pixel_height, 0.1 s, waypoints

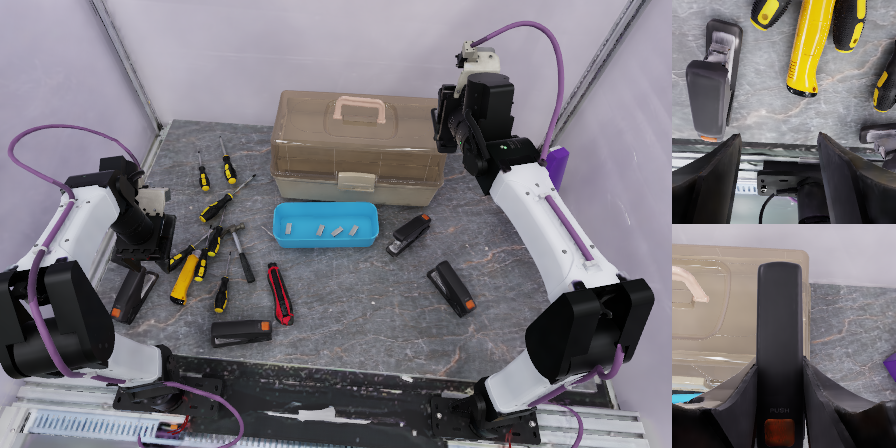R 227 526 597, 1 34 94, 100 -1 -1, 29. L -367 735 382, -1 99 13, 100 1 0, 53. Camera 854, 1 83 55, 100 -1 0

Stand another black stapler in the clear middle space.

R445102328502495501471 L140267119508519498501
